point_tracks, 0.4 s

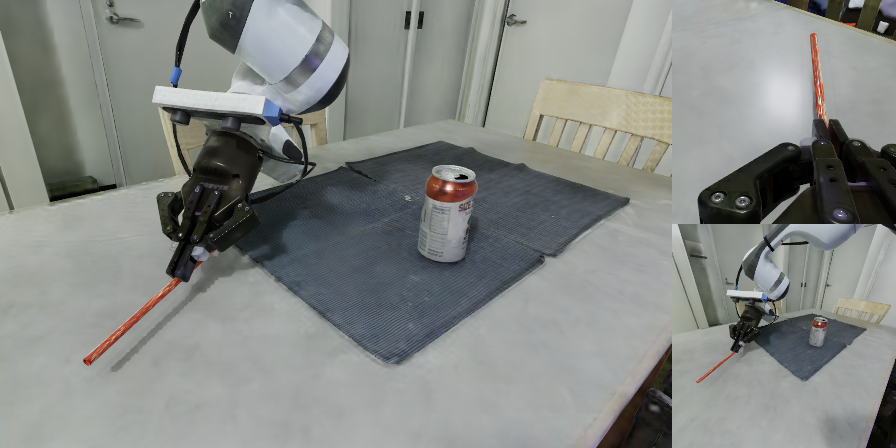R -169 48 478, -27 86 -44, -95 -15 28, 7. Camera 317, 4 -89 -46
0: (222.6, 178.0, 0.530)
1: (191.5, 269.8, 0.474)
2: (170.6, 265.4, 0.481)

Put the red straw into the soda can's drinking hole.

0: (292.8, 55.0, 0.469)
1: (279.4, 164.6, 0.455)
2: (263.0, 163.1, 0.463)
